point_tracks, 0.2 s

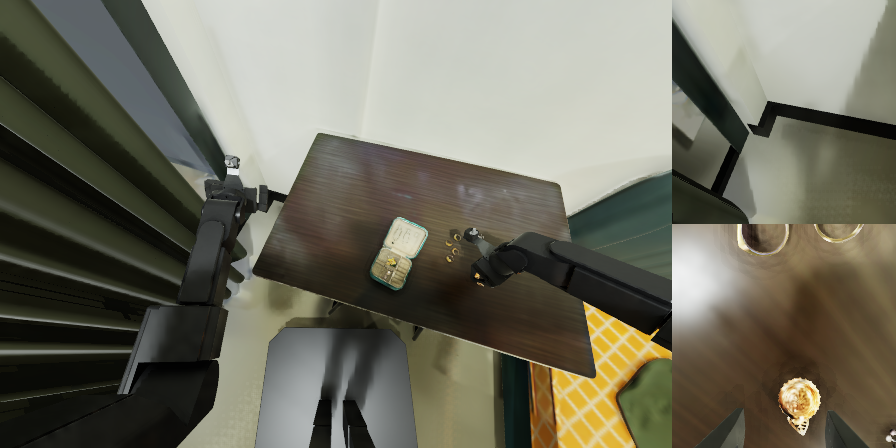R 390 137 624, -3 49 87, 84 -46 28, 35. L -256 -101 634, -11 -46 88, 98 8 16, 99. Base. Camera 643, 2 -48 -88
0: (509.5, 258.9, 0.519)
1: (472.3, 279.8, 0.616)
2: (485.8, 269.2, 0.632)
10: (230.6, 204.5, 0.528)
11: (265.7, 190.0, 0.643)
12: (220.6, 185.2, 0.624)
base: (0.000, 0.000, 0.000)

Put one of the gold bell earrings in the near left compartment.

0: (509.8, 258.1, 0.519)
1: (472.6, 279.0, 0.617)
2: (486.4, 268.2, 0.632)
